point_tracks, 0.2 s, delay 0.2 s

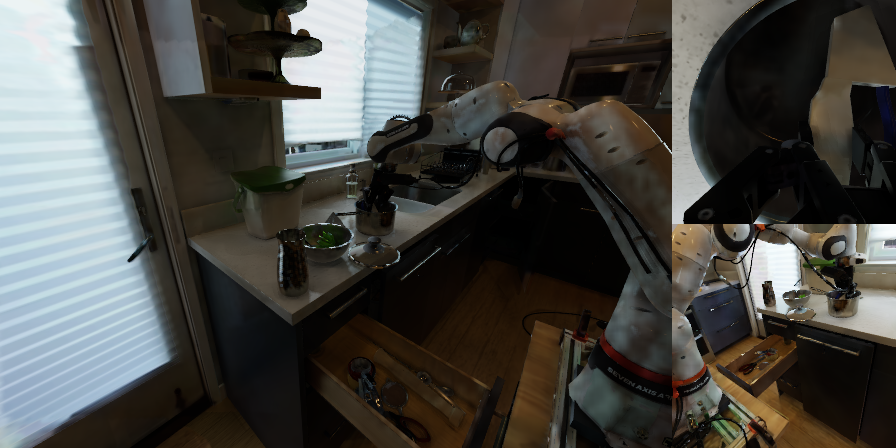R 152 -62 1098, -17 86 48, -90 5 -42, 32. Camera 443, 1 -93 -38
0: (380.9, 181.2, 1.040)
1: (378.8, 208.5, 1.109)
2: (367.9, 208.9, 1.087)

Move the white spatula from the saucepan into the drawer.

0: (384.3, 159.4, 1.003)
1: (379.2, 189.3, 1.064)
2: (374.9, 189.3, 1.056)
